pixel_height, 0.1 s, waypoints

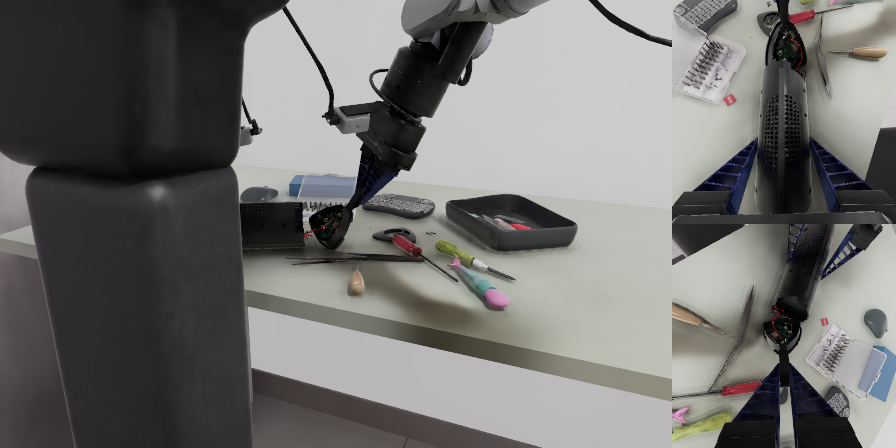R 40 220 790, -44 89 9, -43 -29 85, 13. L -150 272 774, 61 79 6, 9 1 -100, 73. Camera 300, 0 32 95, 100 0 0

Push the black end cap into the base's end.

R355192087506488486487 L241230028499500499460
